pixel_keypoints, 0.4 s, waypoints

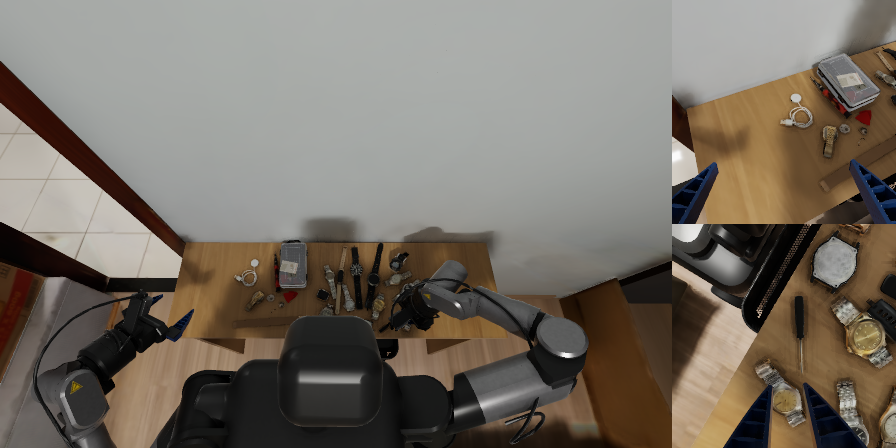R 226 300 1032, -16 55 82, -57 -73 38, 24. L -442 224 880, 34 -39 85, 92 34 -21, 101. Camera 1143, 0 -45 -89

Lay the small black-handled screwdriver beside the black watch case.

R588617498578647497568627500
